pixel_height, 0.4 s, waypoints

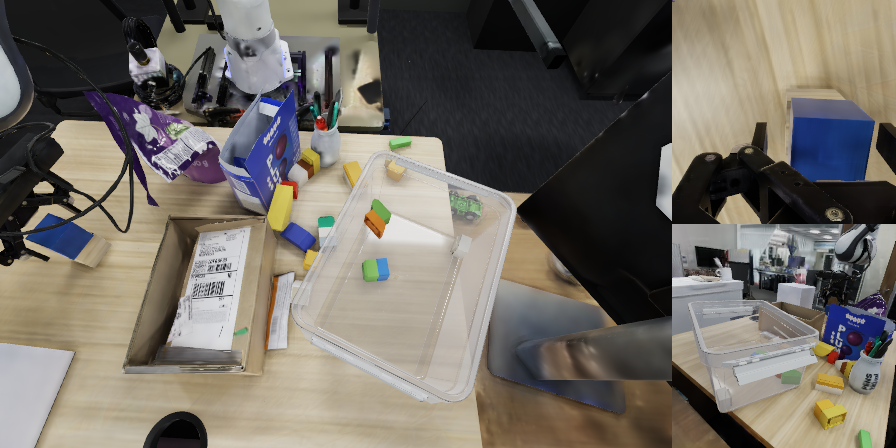R -450 469 218, 7 100 0, -30 2 -95, 81. Camera 554, 1 89 46, 100 -1 0

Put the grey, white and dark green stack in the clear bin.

R049225121500499500501
